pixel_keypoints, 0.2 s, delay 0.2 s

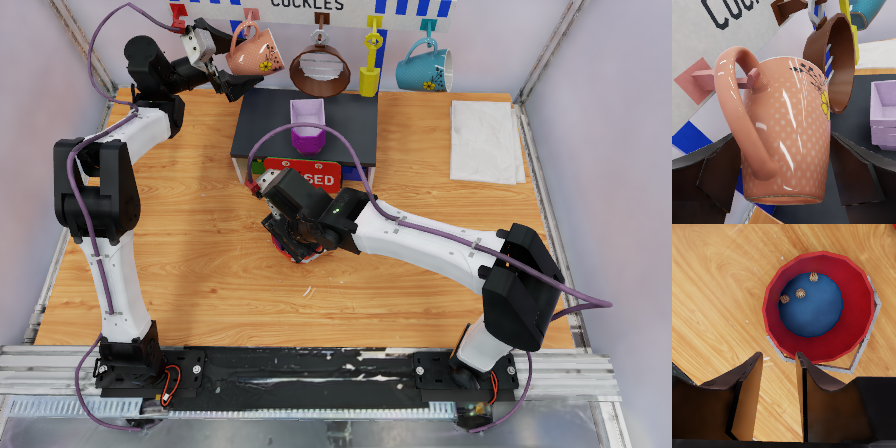R -79 36 800, -45 6 89, 64 -67 37, 29. L -175 -336 836, 92 -38 8, 39 92 -5, 76. Camera 855, 2 -46 -89

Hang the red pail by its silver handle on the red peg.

R565537444511527440530499439 L358292507420287507406236507
